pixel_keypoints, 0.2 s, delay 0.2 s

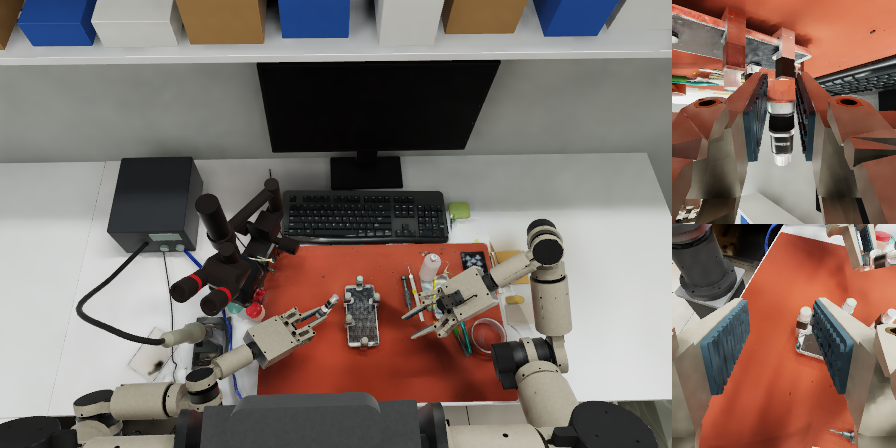R 165 216 1021, -73 54 42, -36 -83 42, 36. L -44 217 1128, 69 -26 67, -61 -70 36, 16. Camera 1190, 1 -46 -89

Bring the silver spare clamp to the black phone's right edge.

R624611500582667501572635499 L447676496486639488490649493
